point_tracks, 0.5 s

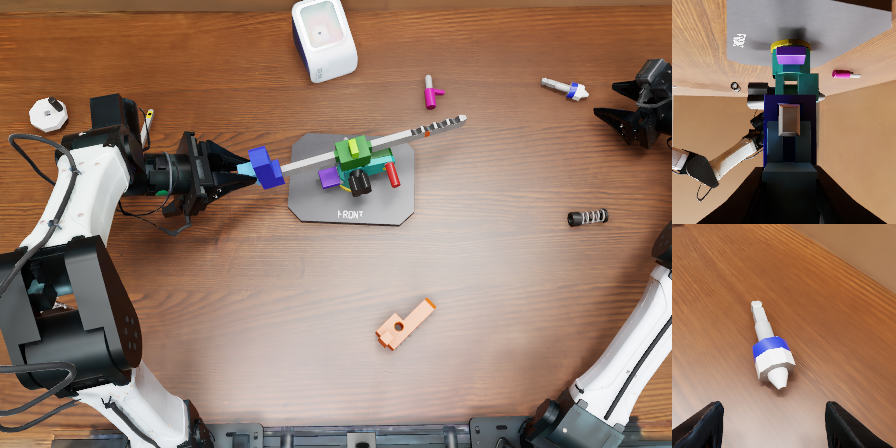R 468 -210 966, -65 -42 64, 61 -79 10, 51. L -131 -75 823, 87 -6 49, -24 -92 31, 21. Camera 896, 0 -31 -95
0: (683.9, 122.1, 0.890)
1: (599.0, 116.6, 0.963)
2: (622.3, 84.7, 0.970)
10: (161.4, 173.9, 0.764)
11: (243.2, 159.8, 0.829)
12: (248.6, 185.3, 0.817)

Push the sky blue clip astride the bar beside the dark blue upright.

0: (683.7, 122.2, 0.890)
1: (598.8, 116.8, 0.963)
2: (622.4, 84.6, 0.970)
10: (163.2, 176.0, 0.767)
11: (245.5, 168.4, 0.830)
12: (248.1, 180.7, 0.825)
